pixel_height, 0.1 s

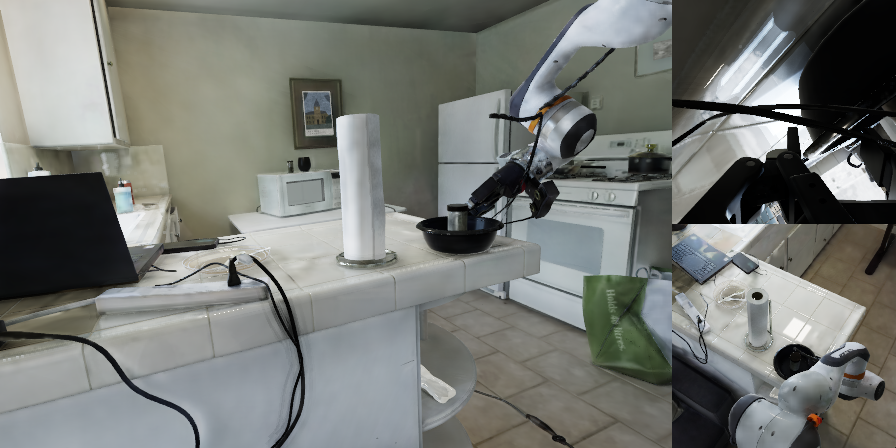R 288 165 847, -84 53 -9, -26 -54 -80, 46. Camera 539, -1 19 98, 100 7 0

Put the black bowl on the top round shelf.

R458221360502502497496
